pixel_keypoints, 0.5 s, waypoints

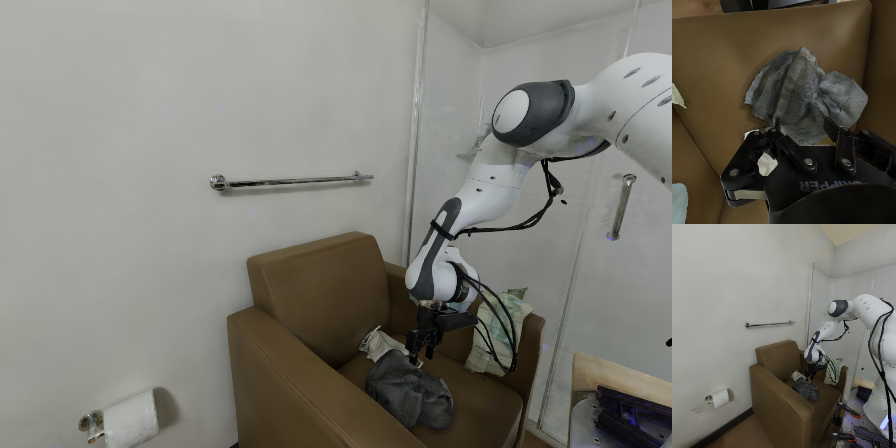R 251 401 792, -16 98 11, -82 -7 -56, 70. Camera 400, 0 -98 -21

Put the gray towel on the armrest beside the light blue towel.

R588670516589721512571731520
